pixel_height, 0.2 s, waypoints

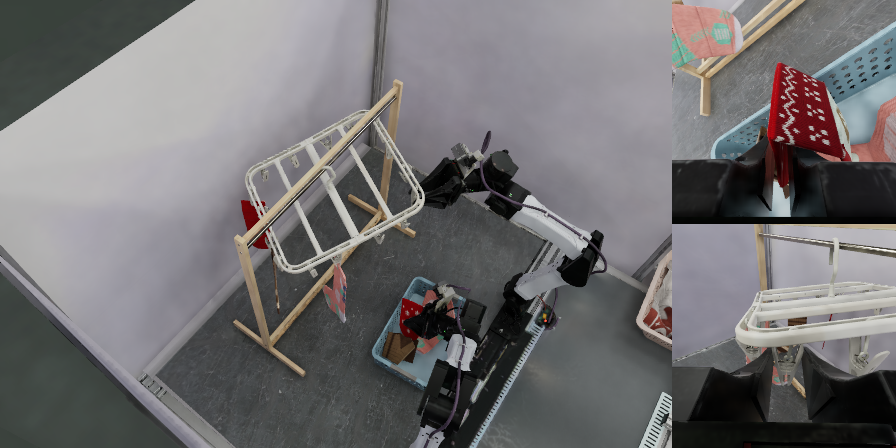R 196 1075 815, -94 -20 -27, -27 -2 96, 29. L 207 1458 658, -73 33 60, 67 52 53, 11. Camera 1563, 0 83 56, 100 0 0

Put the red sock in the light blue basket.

R416185491500478501496 L415317078467512521489
